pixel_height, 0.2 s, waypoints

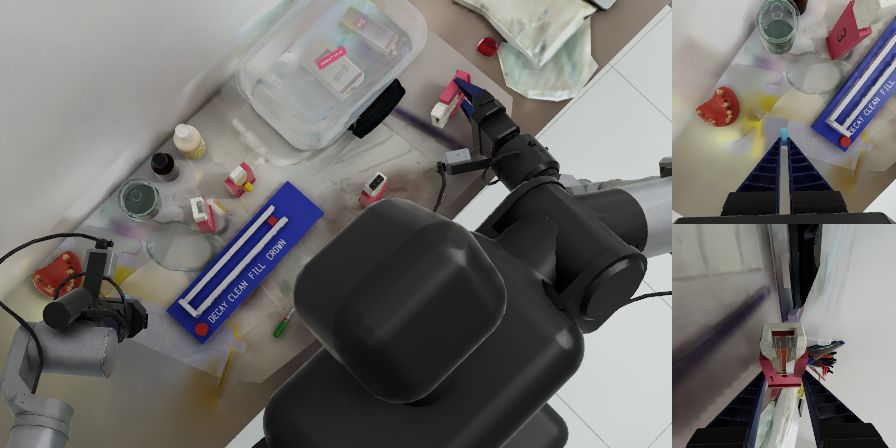R 215 1390 505, -54 38 75, -20 -92 33, 48. L -347 1356 129, 3 94 34, 100 0 -8, 11. Camera 1439, 0 98 19, 100 0 0

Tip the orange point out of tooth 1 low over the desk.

R457090053513491484457 L123306083500500500489
